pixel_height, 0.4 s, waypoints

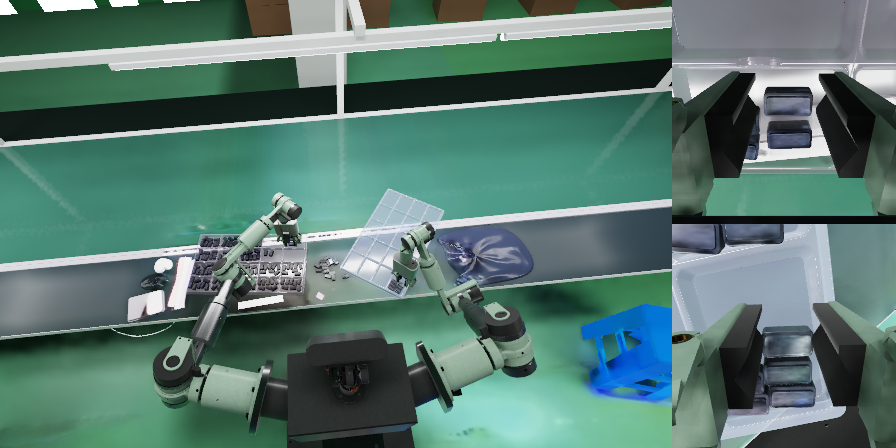R 243 1323 616, 9 99 5, 78 -4 -63, 25. L -235 1324 806, 0 100 5, -100 0 2, 31. Camera 1361, -2 83 56, 100 3 0

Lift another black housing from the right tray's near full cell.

R404280052500500500495 L290241058500500500508
